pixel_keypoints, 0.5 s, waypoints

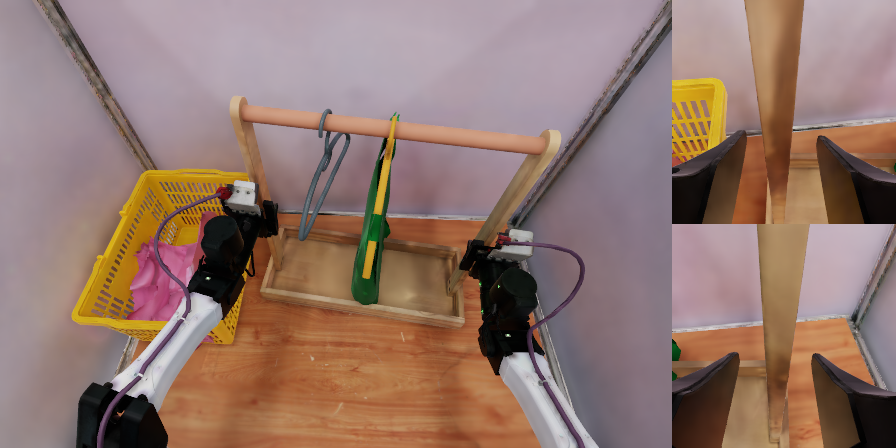R 335 48 777, 19 -77 61, 98 14 -13, 56. L -170 -47 800, 17 -78 59, 98 14 -10, 56. Camera 949, 0 -58 -82

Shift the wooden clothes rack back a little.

R653592500644520490653522500 L410523495431460498423458491
